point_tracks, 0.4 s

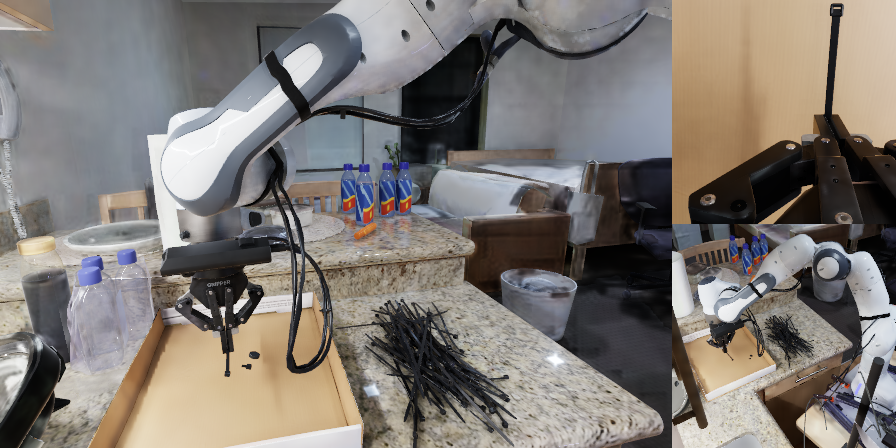R -170 185 566, 7 98 18, -95 12 -28, 4. Camera 394, -2 -97 -24
0: (217.5, 268.6, 0.544)
1: (235.1, 340.8, 0.569)
2: (219.2, 344.0, 0.563)

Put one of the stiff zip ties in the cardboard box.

0: (196.6, 304.3, 0.565)
1: (211.5, 372.6, 0.590)
2: (198.4, 374.9, 0.586)
